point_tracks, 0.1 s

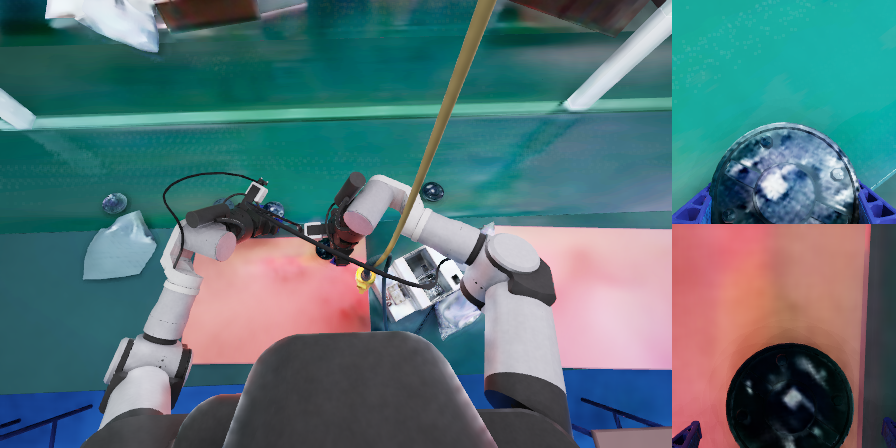R -17 63 848, -38 39 84, -10 -92 38, 93. L -192 -36 891, 37 -28 89, 85 48 -20, 69. Camera 855, 0 -37 -93
0: (347.4, 230.5, 0.748)
1: (332.0, 264.8, 0.827)
2: (328.2, 227.7, 0.869)
10: (247.7, 223.3, 0.785)
11: (284.7, 219.3, 0.883)
12: (261.0, 205.4, 0.900)

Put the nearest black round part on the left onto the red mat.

0: (360.0, 222.0, 0.725)
1: (340.3, 256.3, 0.806)
2: (339.9, 218.2, 0.848)
10: (248.7, 228.0, 0.751)
11: (283.0, 221.1, 0.850)
12: (270.7, 212.1, 0.860)
